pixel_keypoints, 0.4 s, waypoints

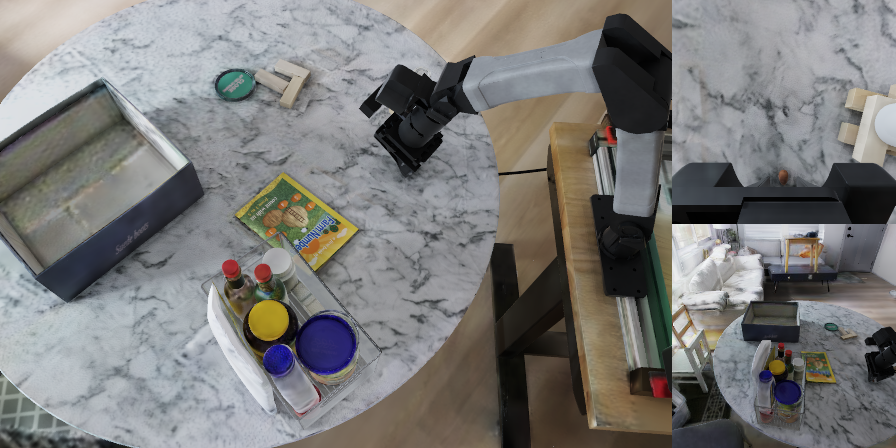R 146 -110 1056, -26 24 94, 64 -69 35, 34. Camera 905, -1 -46 -89

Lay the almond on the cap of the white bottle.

R599380502564430502583399503
